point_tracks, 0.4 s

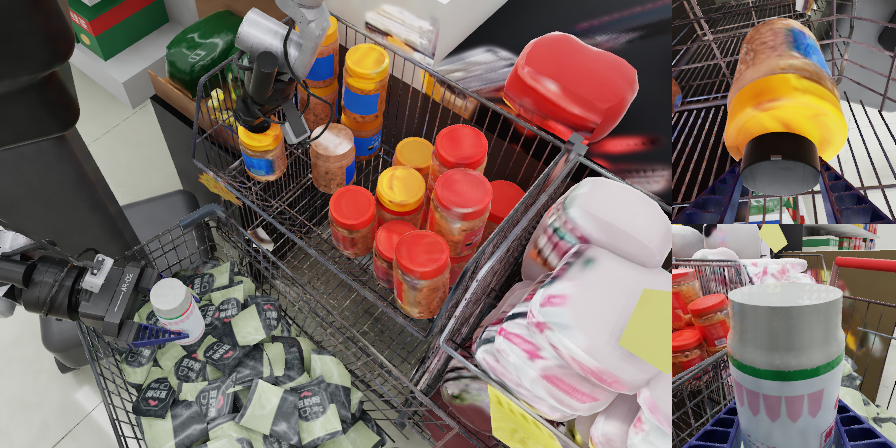R -221 139 842, 98 17 -4, -17 83 -53, 55. L -158 -211 1143, -23 28 93, -76 54 -35, 54. Camera 1001, 1 -53 -84
0: (110.8, 302.7, 0.847)
1: (195.8, 294.3, 0.862)
2: (180.6, 340.2, 0.822)
10: (264.4, 90.5, 1.031)
11: (243.1, 129.0, 1.130)
12: (272.8, 111.6, 1.156)

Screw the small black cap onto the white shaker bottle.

0: (110.7, 302.8, 0.847)
1: (191.7, 306.7, 0.850)
2: (184.9, 327.1, 0.833)
10: (264.8, 90.4, 1.032)
11: (251.9, 124.0, 1.138)
12: (265.2, 116.0, 1.150)
